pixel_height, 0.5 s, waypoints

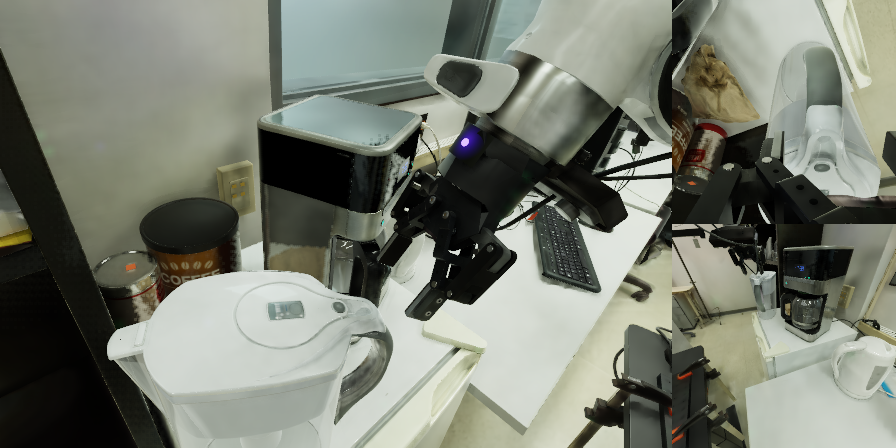R 82 241 263, -40 91 -10, 25 1 -97, 72. Camera 650, 4 55 83, 100 -7 0

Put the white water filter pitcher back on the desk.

R363336340494500517501
